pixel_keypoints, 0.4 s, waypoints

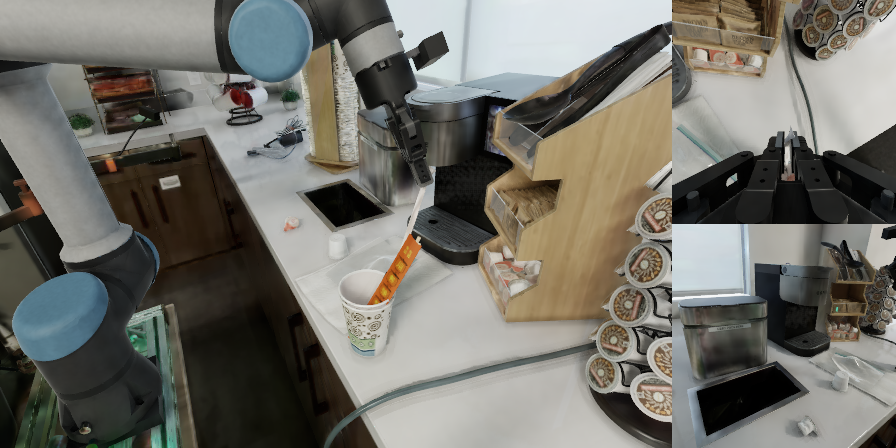R 121 -74 535, 41 89 21, -3 24 -97, 5. Camera 497, -9 -86 -50

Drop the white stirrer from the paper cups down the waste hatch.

R560273490590395486593397495
